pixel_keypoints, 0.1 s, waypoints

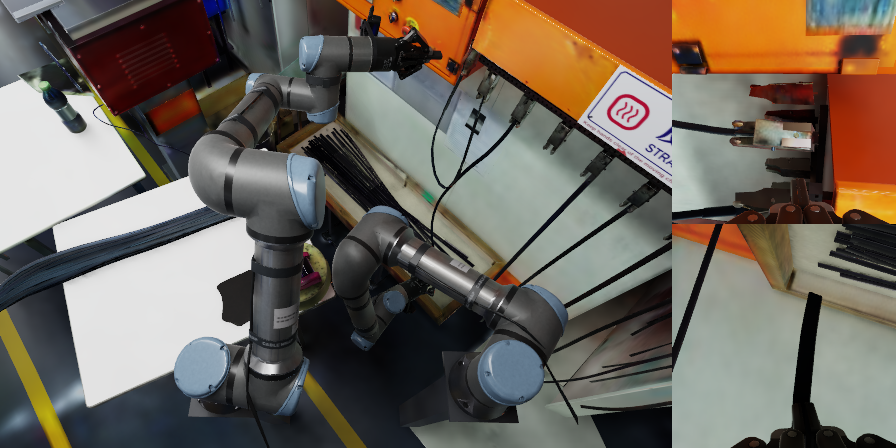R 394 200 1574, 86 -37 35, -50 -53 68, 6. L 239 -402 963, 98 -7 20, 13 -50 -86, 0. Camera 1172, 0 -48 -88

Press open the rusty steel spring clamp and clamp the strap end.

R578595488604576489601573484 L552248499601243499598254499
